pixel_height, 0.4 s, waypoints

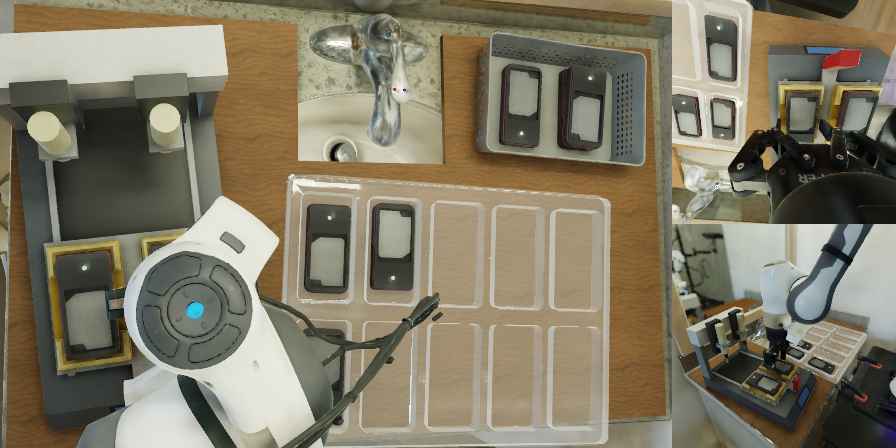R 15 771 -21, 0 100 0, -99 0 -12, 70. Camera 868, 23 97 7, 97 -23 0

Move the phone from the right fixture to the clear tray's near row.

R181293097500500500460
